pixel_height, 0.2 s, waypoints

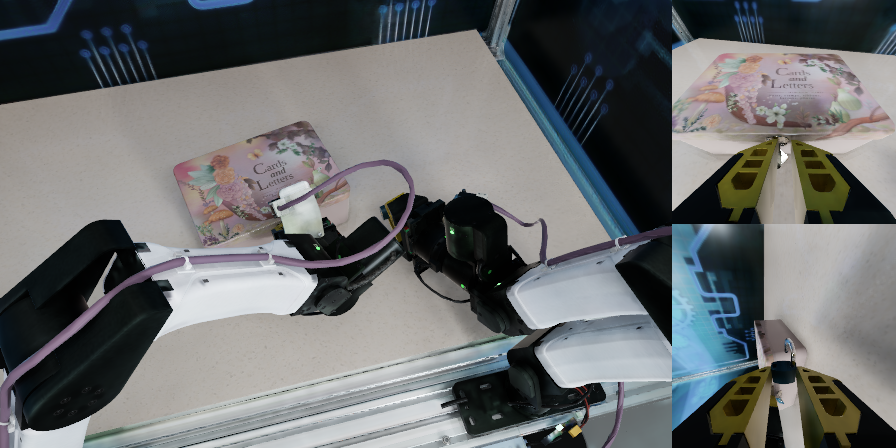R 87 622 424, -52 37 77, 24 93 -29, 23. L -69 623 397, -37 46 81, 90 -3 43, 12. Camera 702, 0 84 54, 100 0 0

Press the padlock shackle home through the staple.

R393213080500500500477 L287235057501499507499
